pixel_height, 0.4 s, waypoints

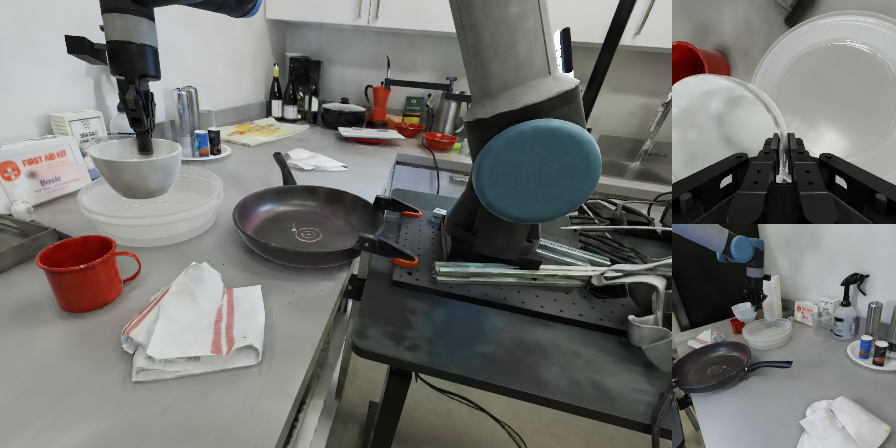R -327 168 583, 6 98 -20, -28 21 94, 7. Camera 351, 4 46 89, 100 -9 0

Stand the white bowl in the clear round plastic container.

R160158124500500500494
